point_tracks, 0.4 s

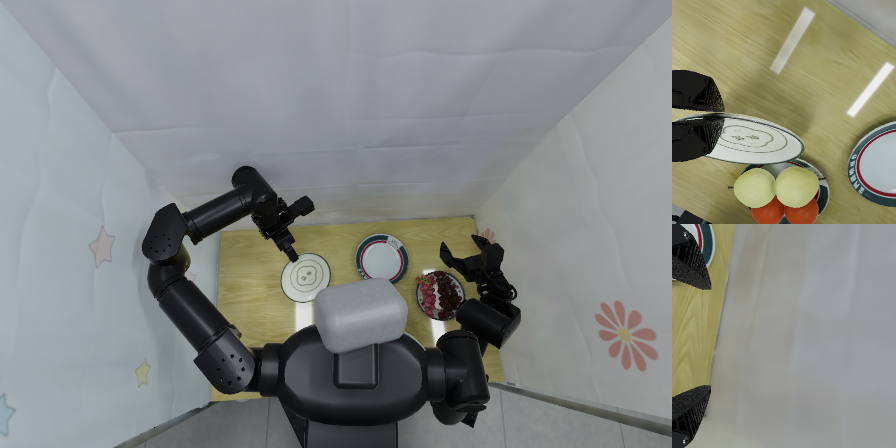R 378 43 1176, -19 -60 78, 97 -22 7, 92. L -140 115 1230, 20 59 78, 56 59 -59, 4. Camera 1373, 1 -30 -95
0: (474.5, 263.4, 1.082)
1: (439.1, 241.6, 1.172)
2: (473.1, 233.5, 1.179)
10: (282.0, 238.8, 1.136)
11: (295.4, 261.4, 1.223)
12: (291.8, 256.7, 1.237)

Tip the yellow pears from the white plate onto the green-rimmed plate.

10: (273.6, 240.2, 1.177)
11: (286.8, 267.9, 1.243)
12: (285.2, 264.3, 1.259)
